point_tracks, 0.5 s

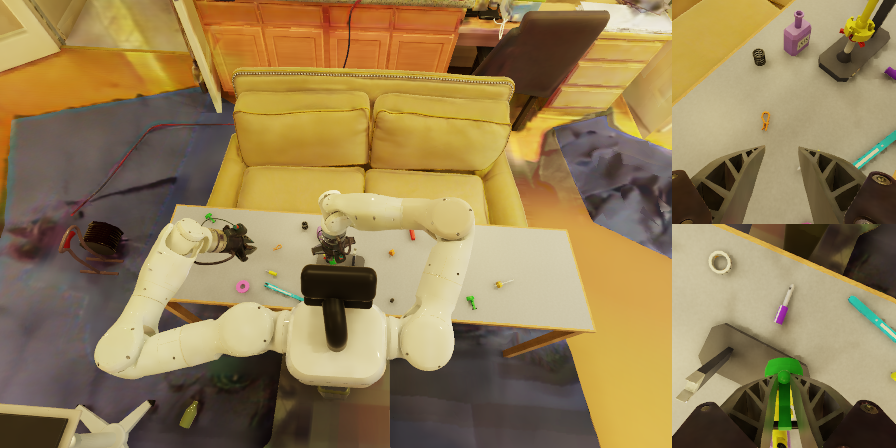R -10 116 1210, -1 54 84, -95 25 -17, 7. L -298 80 1223, 47 13 87, 55 73 -40, 27. Camera 1500, 0 -49 -87
0: (333.4, 239.7, 1.109)
1: (336.9, 255.7, 1.212)
2: (329.5, 257.7, 1.207)
10: (227.7, 243.5, 1.118)
11: (255.6, 251.3, 1.214)
12: (249.7, 241.4, 1.233)

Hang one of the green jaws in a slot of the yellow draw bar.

0: (332.9, 240.0, 1.120)
1: (336.1, 255.1, 1.224)
2: (330.8, 256.8, 1.221)
10: (227.7, 243.5, 1.118)
11: (255.7, 251.3, 1.213)
12: (249.7, 241.3, 1.232)
